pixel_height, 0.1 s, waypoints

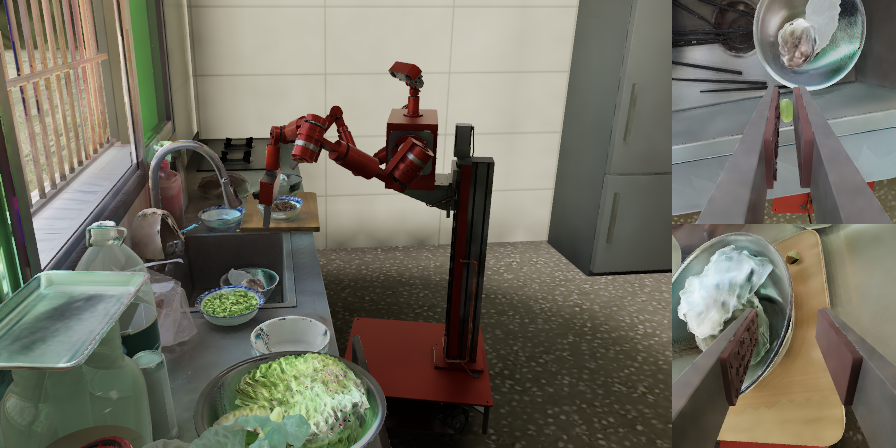R -187 641 2491, -62 73 -29, 3 39 92, 35. L -230 666 1838, -13 99 5, 5 -4 100, 7. Base. Head 31 46. Camera 784, 0 34 94, 100 0 0

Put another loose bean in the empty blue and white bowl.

R293166143499501500499 L250211118506531527497 B500500500 E500499
